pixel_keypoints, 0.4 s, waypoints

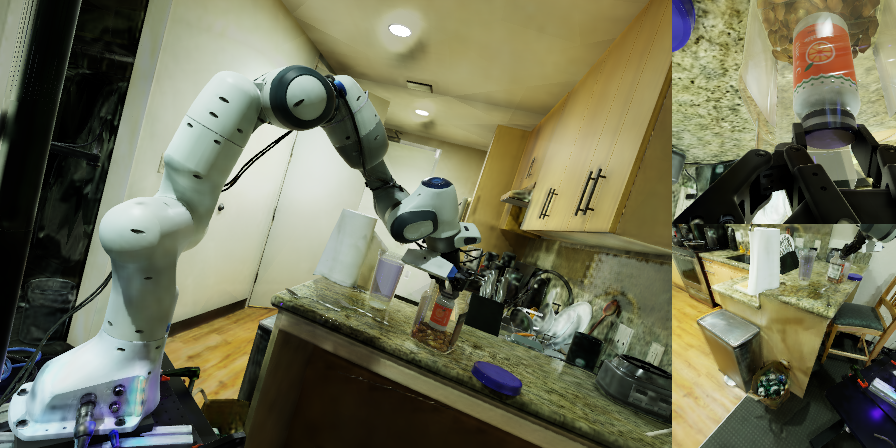R 316 189 1003, 25 82 51, -64 -26 73, 39. Camera 330, 29 -95 -8

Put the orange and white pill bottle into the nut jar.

R609551506616602521610599492
